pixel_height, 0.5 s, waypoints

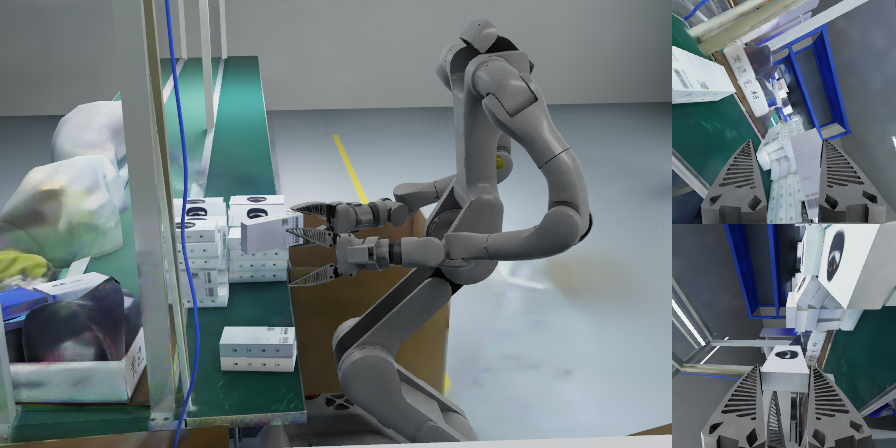R -106 692 1876, -78 -10 -62, -9 100 -5, 85. L -109 717 1730, -99 8 10, -4 -93 37, 119. Camera 896, 0 34 94, 100 0 0

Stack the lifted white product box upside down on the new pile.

R295226204500500500459 L285239202539513504501
